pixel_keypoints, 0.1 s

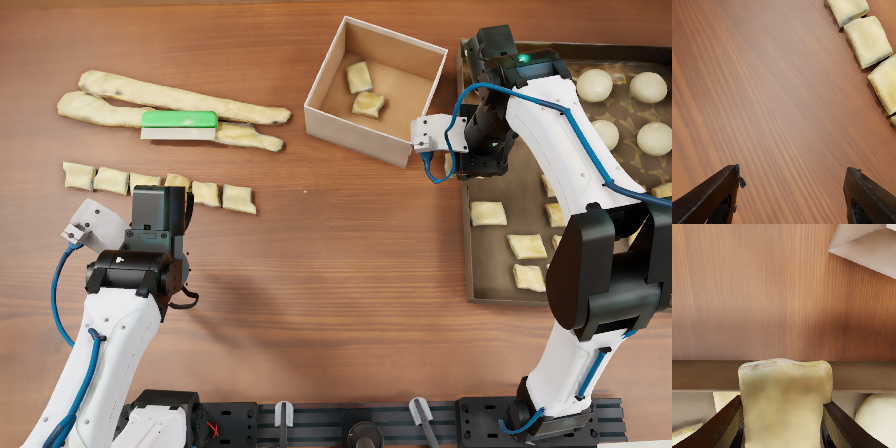R 196 -94 875, -10 30 95, 3 -95 31, 36. L -302 41 819, -55 -7 83, 51 -82 27, 52. Camera 919, -1 -29 -96

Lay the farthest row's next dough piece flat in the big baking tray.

R672371519643448515640404515 L315558500308510501276575499
